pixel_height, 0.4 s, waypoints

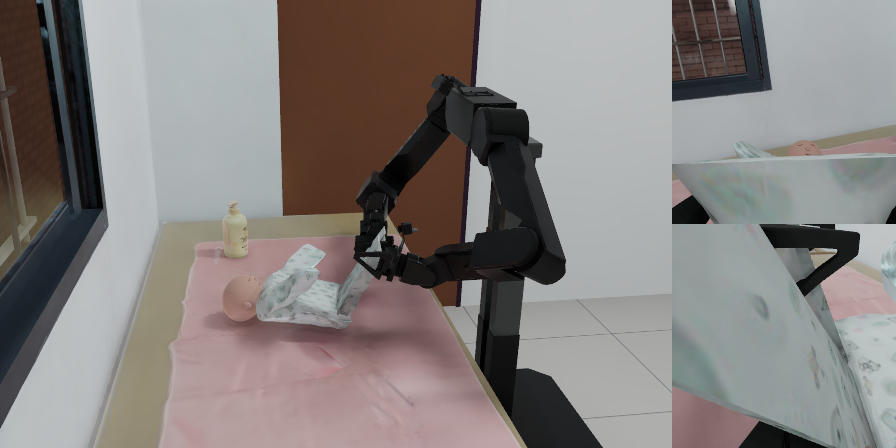R 99 713 1634, -3 28 -96, -100 0 3, 0. L 55 629 1524, -96 -28 7, 4 11 99, 69. Camera 832, 0 34 94, 100 0 0

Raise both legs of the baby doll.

R375266120 L360254198500500498461
